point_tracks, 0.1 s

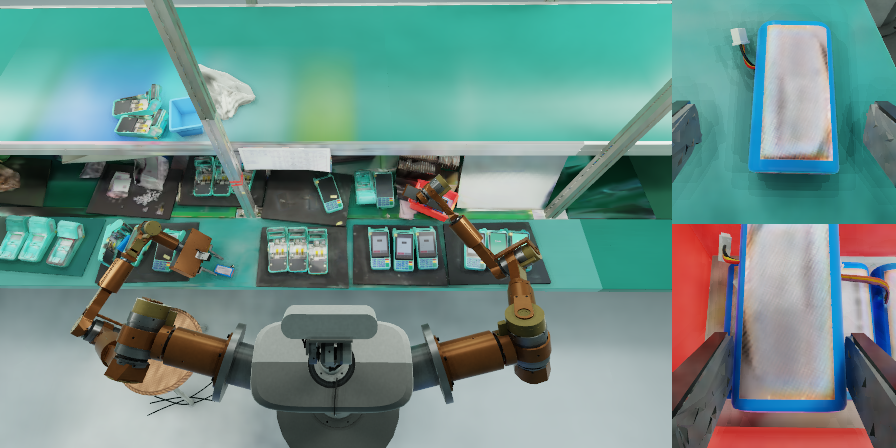R 355 -102 1458, 28 -7 96, 89 40 -23, 35. L -448 157 1394, 66 49 57, -25 86 -45, 56. Camera 1327, -1 -46 -89
0: (424.9, 197.9, 1.343)
1: (419.9, 195.2, 1.464)
2: (433.2, 200.7, 1.452)
10: (188.3, 251.4, 1.326)
11: (212.6, 275.1, 1.377)
12: (220.6, 256.6, 1.411)

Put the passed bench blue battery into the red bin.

0: (424.7, 198.2, 1.345)
1: (421.1, 196.0, 1.465)
2: (431.8, 200.4, 1.455)
10: (188.6, 251.8, 1.328)
11: (212.9, 275.1, 1.380)
12: (220.7, 257.1, 1.414)
